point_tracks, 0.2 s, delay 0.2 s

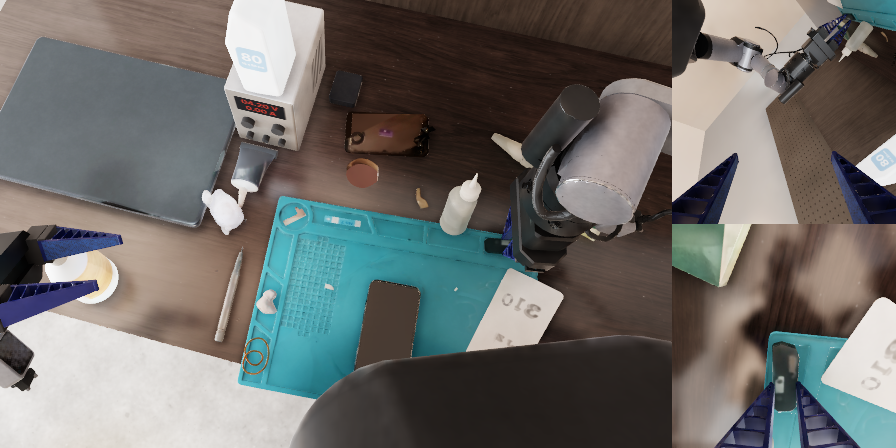R 229 27 797, 0 32 95, -4 94 -32, 20. L -216 36 553, 99 -10 3, -7 -44 89, 82. Camera 777, 0 -33 -94
0: (537.7, 213.7, 0.683)
1: (508.0, 230.3, 0.803)
2: (509.5, 259.0, 0.790)
10: (-31.4, 277.6, 0.549)
11: (115.0, 238.0, 0.598)
12: (84.1, 294.1, 0.507)

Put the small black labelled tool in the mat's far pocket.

0: (542.8, 213.1, 0.666)
1: (511.8, 231.6, 0.785)
2: (513.4, 258.1, 0.773)
10: (-31.4, 277.6, 0.549)
11: (115.0, 238.0, 0.598)
12: (84.0, 294.1, 0.507)
